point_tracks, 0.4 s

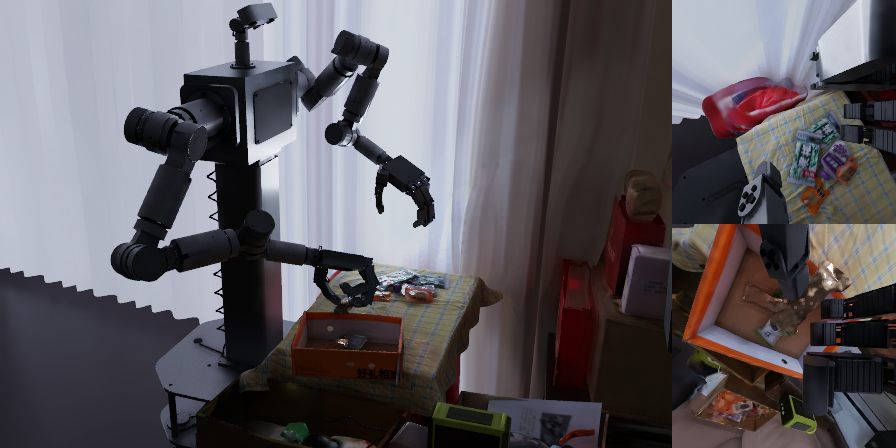R 29 195 1728, 0 99 14, -98 -3 22, 19, tips -59 -75 129, -66 -110 132, -34 -103 110, -6 -90 63. L 192 -35 2144, -28 85 45, 93 36 -10, 99, tips -59 60 142, -82 170 130, -61 197 128, -11 105 32. Camera 897, 0 -94 -34
0: (347.9, 255.5, 1.711)
1: (355.8, 304.7, 1.723)
2: (340.1, 303.9, 1.732)
3: (-0.059, -0.075, 0.129)
4: (-0.066, -0.110, 0.132)
5: (-0.034, -0.103, 0.110)
6: (-0.006, -0.090, 0.063)
10: (412.9, 177.2, 2.090)
11: (418.5, 219.4, 2.138)
12: (381.4, 205.2, 2.150)
13: (-0.059, 0.060, 0.142)
14: (-0.082, 0.170, 0.130)
15: (-0.061, 0.197, 0.128)
16: (-0.011, 0.105, 0.032)

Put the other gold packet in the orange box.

0: (335.8, 267.1, 1.668)
1: (342.2, 317.5, 1.682)
2: (327.0, 316.8, 1.685)
4: (-0.066, -0.109, 0.132)
5: (-0.033, -0.103, 0.109)
6: (-0.006, -0.090, 0.064)
10: (412.6, 177.5, 2.088)
11: (418.2, 219.8, 2.135)
12: (381.0, 205.4, 2.148)
13: (-0.059, 0.061, 0.142)
14: (-0.081, 0.169, 0.130)
15: (-0.060, 0.197, 0.128)
